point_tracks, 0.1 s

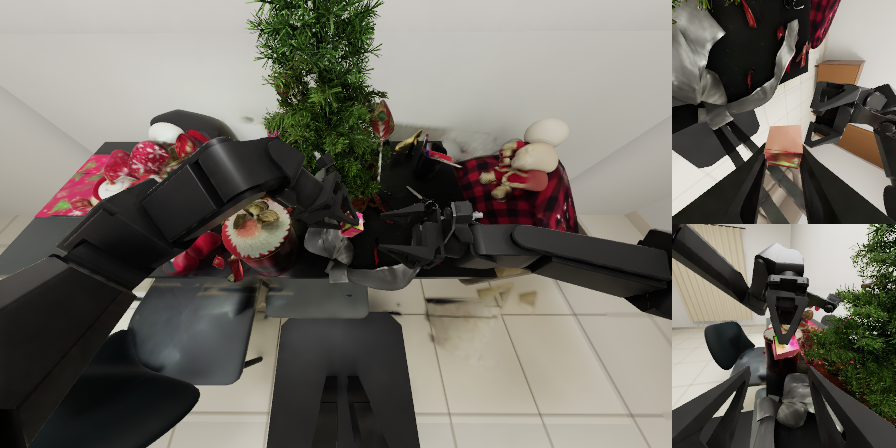R 96 14 361, -98 -15 9, 18 -86 48, 65. L 23 -3 368, 71 50 50, 67 -26 -69, 34. Base. Camera 559, 0 -49 -87
0: (450.6, 241.4, 0.351)
1: (384.6, 252.0, 0.341)
2: (386.8, 212.9, 0.382)
10: (297.9, 185.6, 0.308)
11: (358.0, 218.6, 0.349)
12: (338.3, 226.1, 0.386)
base: (0.000, 0.000, 0.000)

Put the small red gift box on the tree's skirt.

0: (450.6, 241.4, 0.351)
1: (384.5, 252.4, 0.341)
2: (386.8, 212.6, 0.382)
10: (299.2, 186.2, 0.308)
11: (358.0, 219.8, 0.351)
12: (340.3, 226.4, 0.384)
